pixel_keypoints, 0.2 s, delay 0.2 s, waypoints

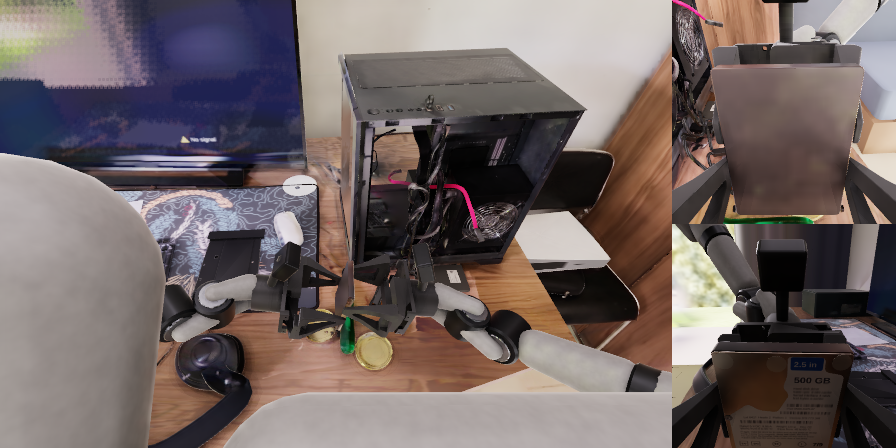R 22 106 523, -99 -12 -11, 0 -71 71, 70. L 3 124 542, 98 13 13, 0 72 -70, 70. Base. Camera 616, 0 -70 -71

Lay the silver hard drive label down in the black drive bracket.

R586609499514646488513560510 L428602502502646510502583494 B500500500
